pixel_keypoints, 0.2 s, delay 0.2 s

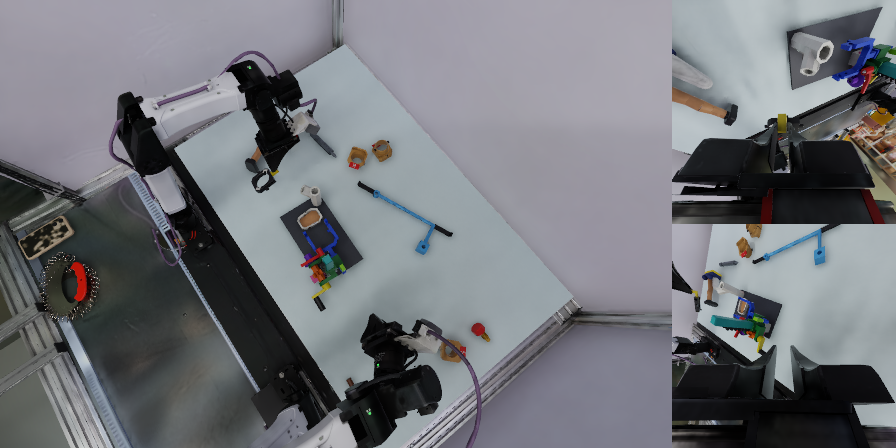R 97 220 731, 14 -63 76, 76 56 32, 22. L -166 -161 868, 21 54 81, 40 71 -58, 14. Camera 955, 0 -26 -97

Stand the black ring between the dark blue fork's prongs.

R540721500535637499550652502 L415381463443442435445435430
